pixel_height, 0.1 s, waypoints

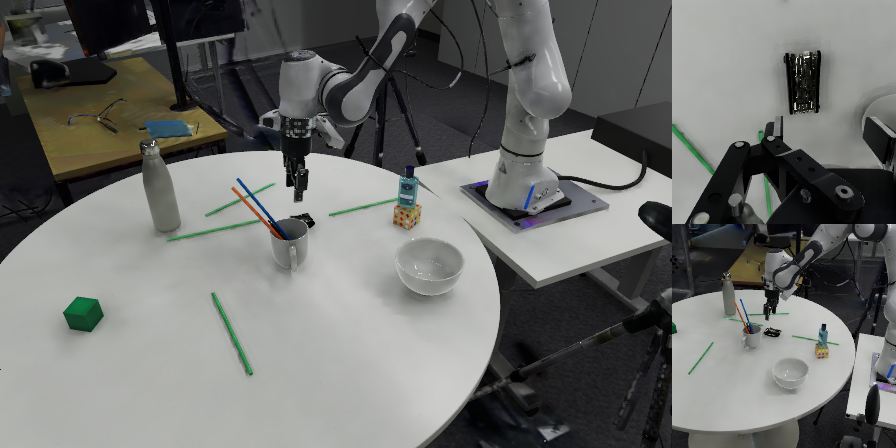R -106 652 1071, -9 100 -1, 33 2 -94, 74. Camera 772, 0 57 82, 100 0 0

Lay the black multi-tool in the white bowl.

R296195110501493493501
